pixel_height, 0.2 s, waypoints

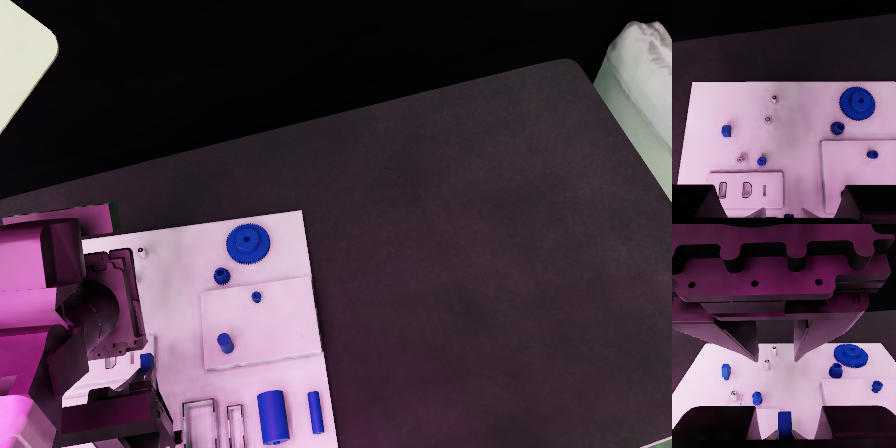R -214 693 159, -16 25 95, 99 1 17, 9. L -227 629 199, -7 82 56, 99 -2 15, 30. Camera 769, 1 89 46, 100 -1 0

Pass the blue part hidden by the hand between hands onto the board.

R146378077500500499491 L134338116494498500499
